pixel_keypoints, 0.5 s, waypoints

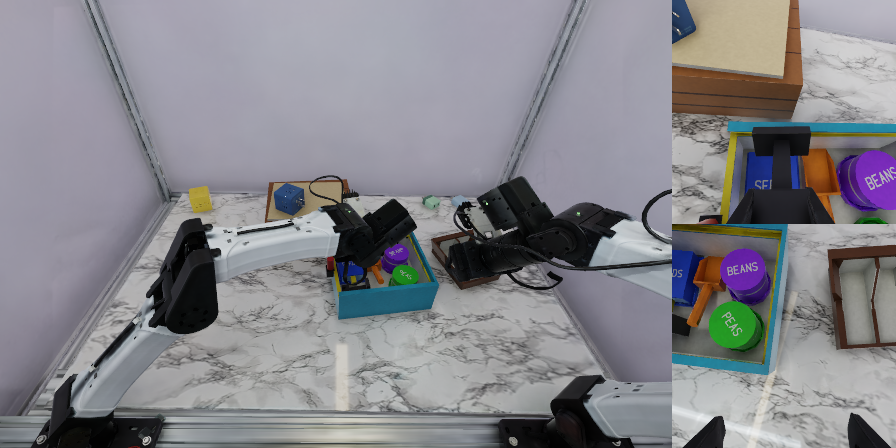R 259 80 644, -18 28 94, 97 -13 22, 70. L 41 35 745, -5 -7 100, 99 -15 4, 30. Camera 658, 1 -76 -64

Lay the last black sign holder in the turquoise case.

R668542500609565501646555499 L526544518527523514509528514
